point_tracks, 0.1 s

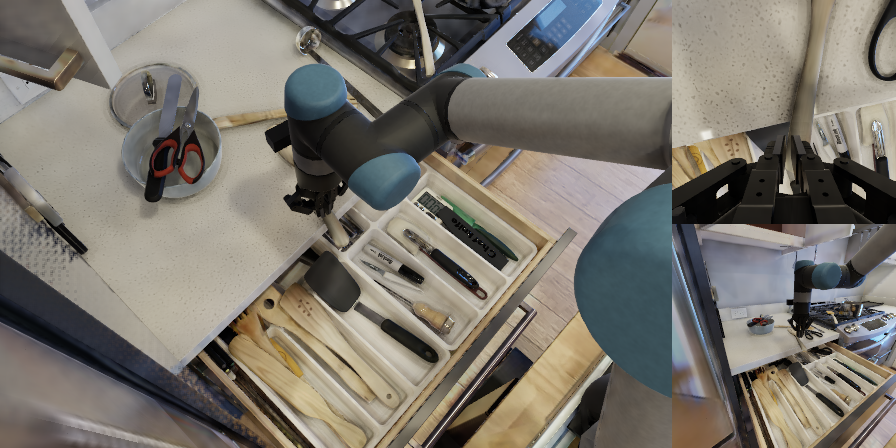R -22 -29 898, 1 46 89, 83 -50 24, 8. Camera 865, 0 -45 -89
0: (320.0, 167.4, 0.792)
1: (316.0, 210.8, 0.895)
2: (329.7, 202.7, 0.902)

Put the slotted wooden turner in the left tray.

0: (311.8, 138.2, 0.815)
1: (299.2, 186.5, 0.916)
2: (329.6, 172.3, 0.929)
